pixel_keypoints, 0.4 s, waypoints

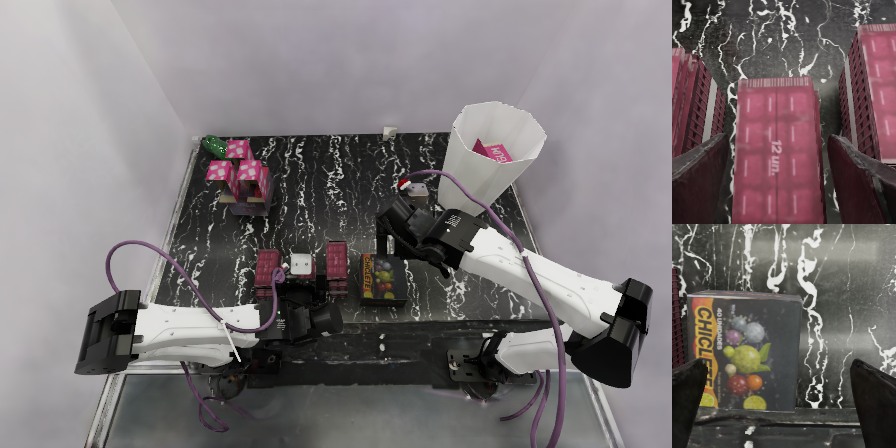R 160 50 738, 2 -11 99, 100 -3 -2, 92. L -84 127 776, -2 -65 76, 100 0 2, 66. Camera 850, -2 -51 -86

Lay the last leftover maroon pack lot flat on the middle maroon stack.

R579548500543533500593531500 L462630442490567453442567455
